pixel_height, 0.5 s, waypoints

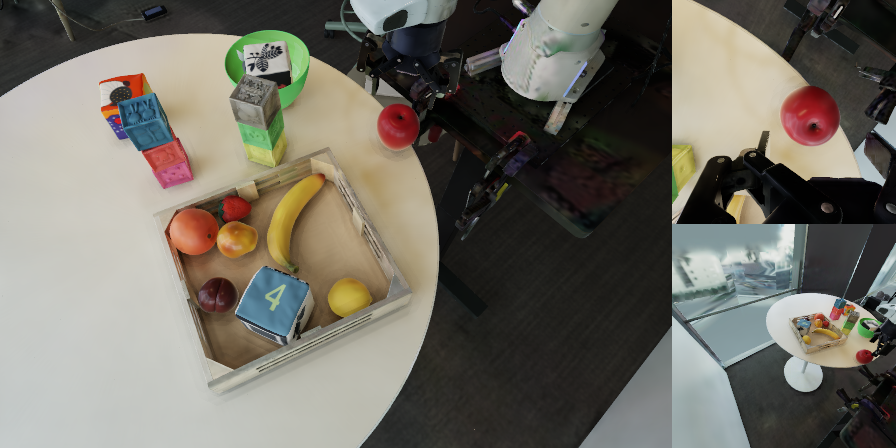R 107 537 501, 0 100 0, 95 0 -32, 88. Camera 648, 0 89 45, 100 0 0

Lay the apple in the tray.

R397131031500500500500
